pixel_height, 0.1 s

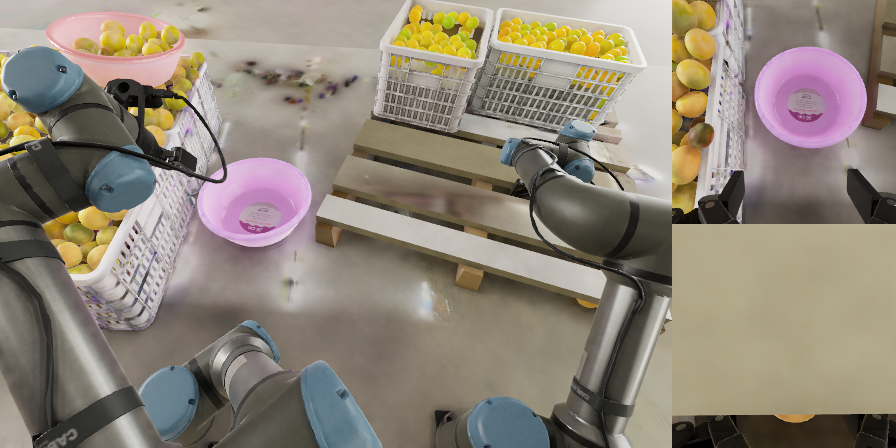R 670 862 781, 0 100 0, 94 0 -34, 78. L -324 477 515, 3 87 49, 100 0 -6, 88. Camera 911, 2 78 63, 100 -2 0

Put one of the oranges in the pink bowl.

R524211031500500499497
